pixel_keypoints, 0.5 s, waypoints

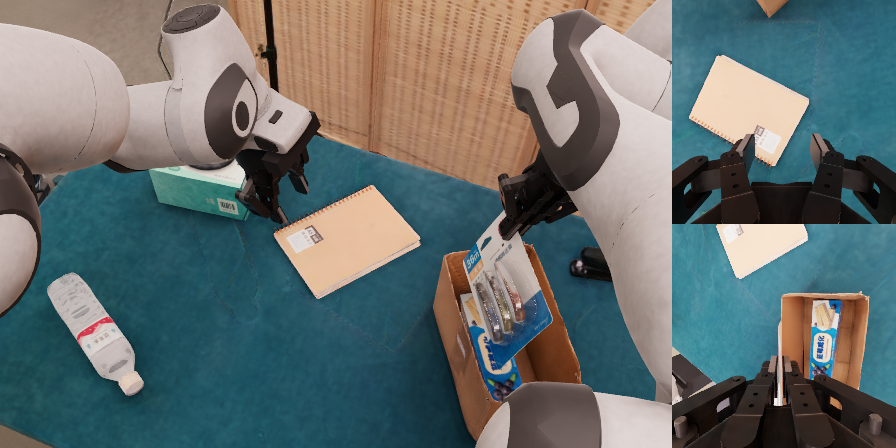R 221 2 880, -35 60 72, 92 9 37, 4. L -68 -35 1038, 28 59 75, -50 76 -41, 50. Camera 1001, 0 -60 -80

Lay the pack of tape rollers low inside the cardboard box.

R737415498677512500690512497 L457373591471485570478435587
